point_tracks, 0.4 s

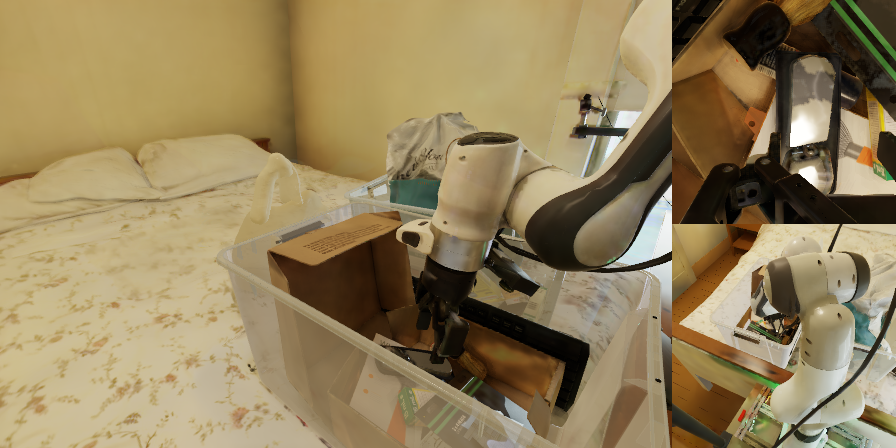R 158 201 554, -11 90 42, 7 43 -90, 73. Camera 449, -2 -91 -41
0: (446.3, 284.2, 0.504)
1: (420.6, 323.2, 0.596)
2: (438.4, 364.8, 0.512)

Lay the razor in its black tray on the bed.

0: (429.9, 304.5, 0.525)
1: (408.3, 337.7, 0.619)
2: (422.2, 380.7, 0.536)
